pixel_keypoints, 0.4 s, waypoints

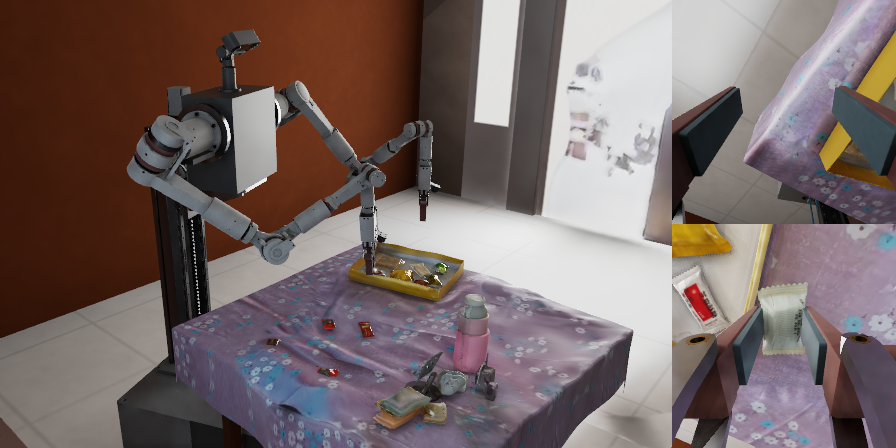R 106 135 1961, 6 91 41, -18 42 -89, 28. L 306 -28 2241, 0 94 35, -12 35 -93, 67. Camera 884, 0 -94 -34

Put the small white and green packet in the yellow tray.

R541506546542551542541559547 L588440500586495498586481502
